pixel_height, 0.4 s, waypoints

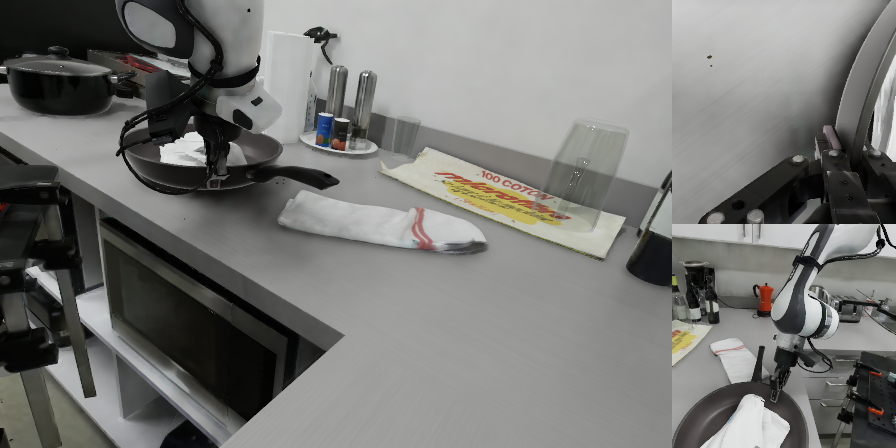R -181 272 685, -16 91 37, -36 -41 84, 7. Camera 312, 6 43 90, 99 -14 0

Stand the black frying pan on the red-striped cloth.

R216165072500500500493
